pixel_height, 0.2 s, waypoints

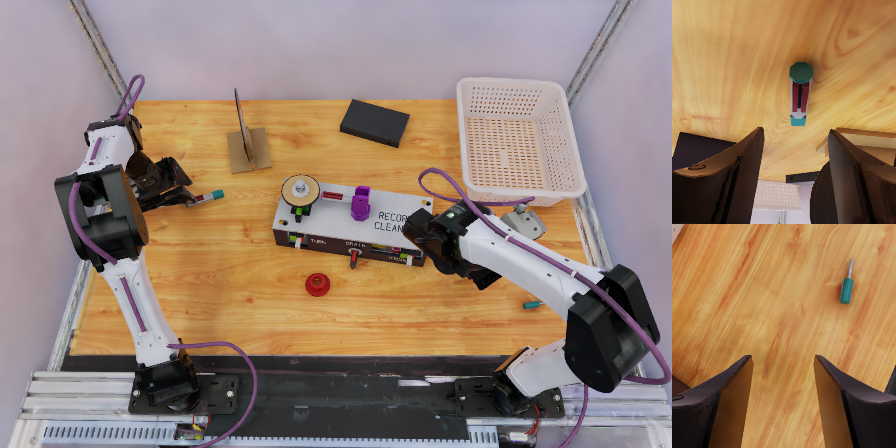R 294 828 395, 72 59 36, 42 4 -91, 46. L -341 919 611, 22 97 7, -37 1 93, 49. Camera 974, 0 87 50, 100 0 0

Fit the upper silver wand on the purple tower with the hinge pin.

R504283085499513503501 L187192055500500500501
